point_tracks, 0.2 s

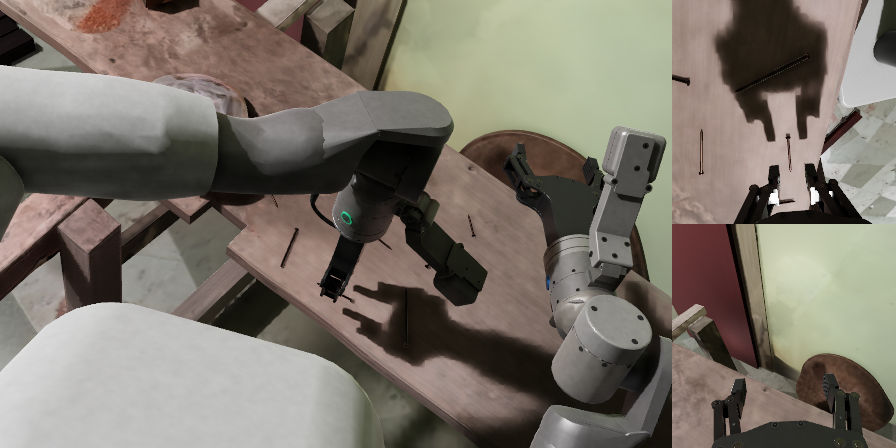R 231 -66 901, 5 -67 74, 98 18 11, 72. L 3 62 950, -17 49 86, -41 76 -51, 25. Camera 876, 17 -49 -86
0: (572.8, 239.6, 0.813)
1: (512.9, 152.9, 0.896)
2: (596.1, 169.7, 0.906)
10: (358.7, 227.8, 0.847)
11: (330.0, 296.1, 0.939)
12: (346.4, 264.3, 0.961)

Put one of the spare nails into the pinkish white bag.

10: (356.8, 229.0, 0.852)
11: (328.5, 296.6, 0.943)
12: (344.5, 265.0, 0.966)
